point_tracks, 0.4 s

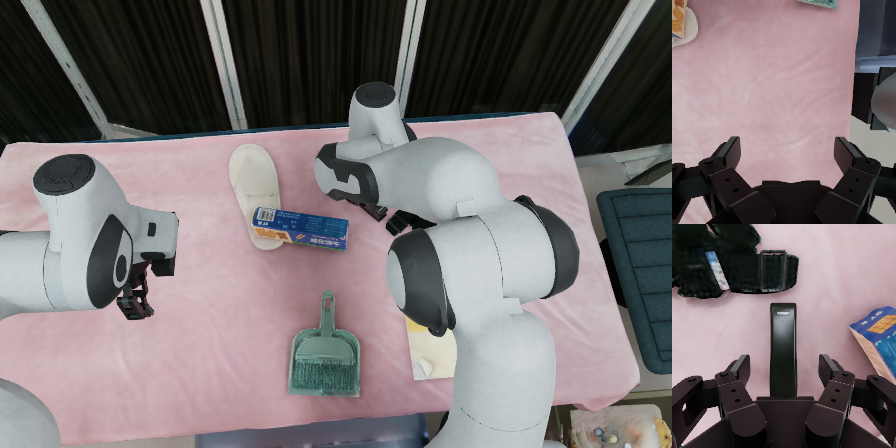R 68 -75 1280, 0 45 89, -70 64 -32, 64. L -305 101 947, 2 49 87, 5 87 -49, 85. Camera 1181, 1 -44 -90
0: (369.2, 160.4, 1.172)
1: (379.3, 178.4, 1.293)
2: (353.5, 201.8, 1.266)
10: (125.1, 253.5, 0.842)
11: (146.2, 316.4, 0.921)
12: (152.9, 257.2, 0.972)

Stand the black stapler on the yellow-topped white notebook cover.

0: (368.9, 168.6, 1.201)
1: (377.1, 186.6, 1.320)
2: (355.2, 206.8, 1.297)
